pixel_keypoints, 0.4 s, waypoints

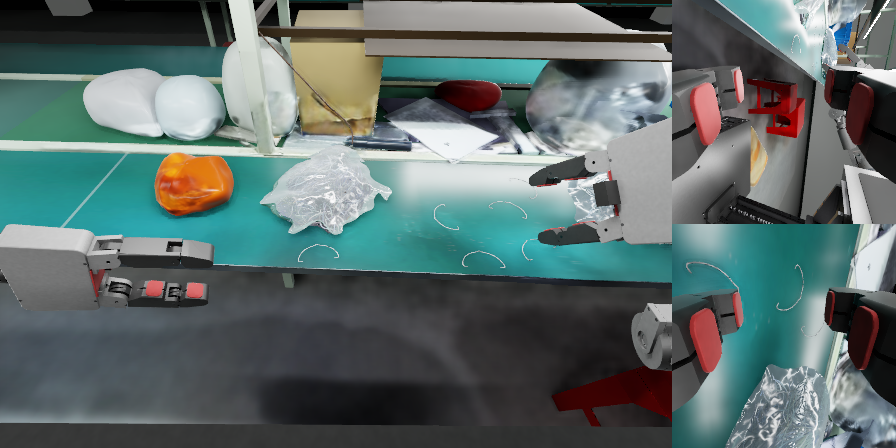R 465 -35 709, -13 11 99, -9 -99 9, 106. L -259 103 625, 93 9 37, 33 -66 -68, 106. Base. Head 0 46. Camera 570, 0 -69 -72

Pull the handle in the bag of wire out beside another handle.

R769459530716509528697436497 L298576500370550499367603500 B500500499 E500499
